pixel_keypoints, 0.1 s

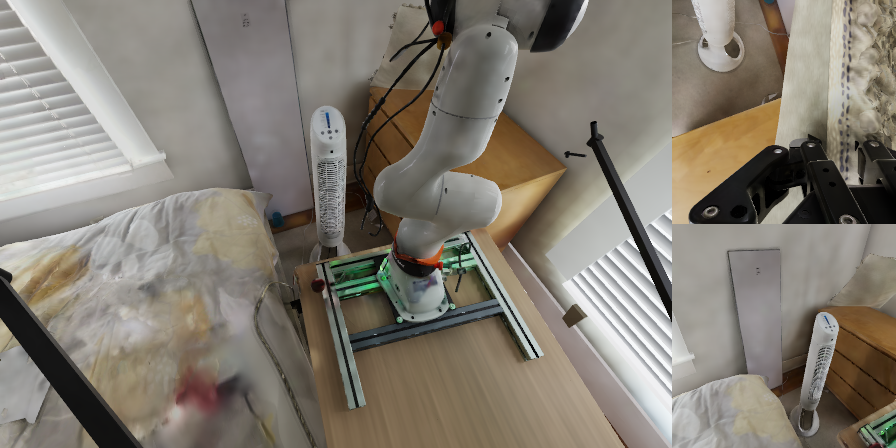R 385 -594 922, -38 37 85, -3 -92 39, 23. Camera 958, 0 -58 -81

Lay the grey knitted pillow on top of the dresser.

R666145496633207503632200493
